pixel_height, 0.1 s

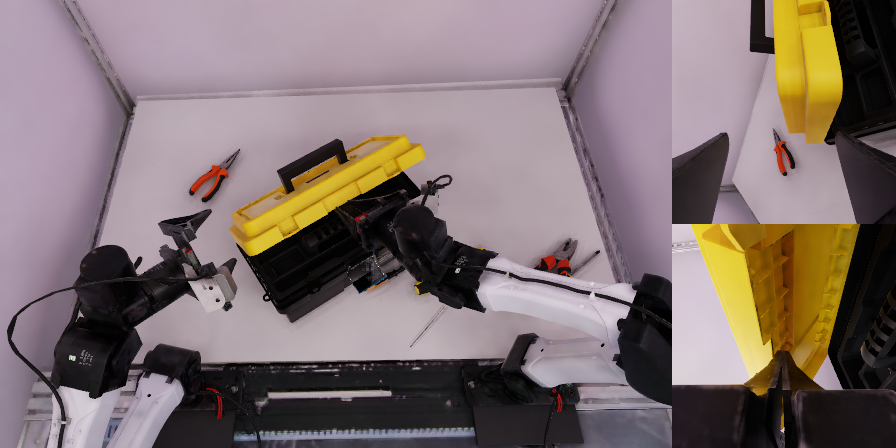R -22 707 453, -53 21 82, 11 98 -18, 0. L -214 676 372, 70 21 69, 31 77 -56, 86. Camera 956, -4 86 51, 100 4 0

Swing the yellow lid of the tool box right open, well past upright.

R338203250499499497500 L222251250488499504501
